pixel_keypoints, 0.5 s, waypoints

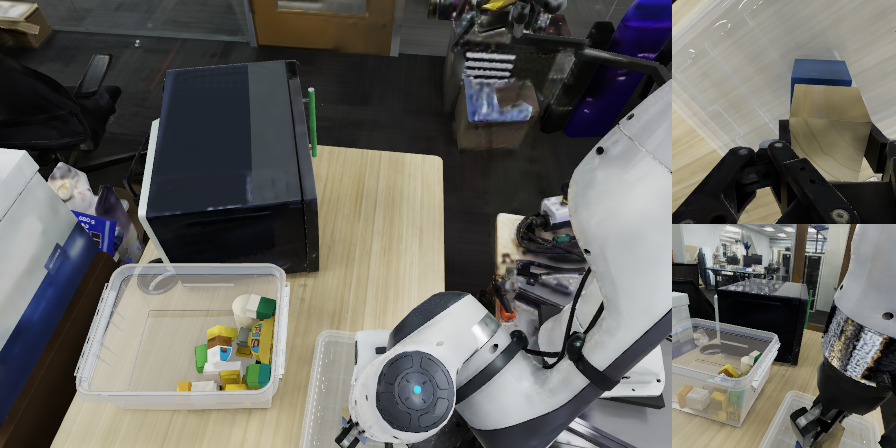R 48 292 704, -6 42 91, -67 66 -35, 53. Camera 849, 0 -60 -80

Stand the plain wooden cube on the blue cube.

R544773513539765501525790522
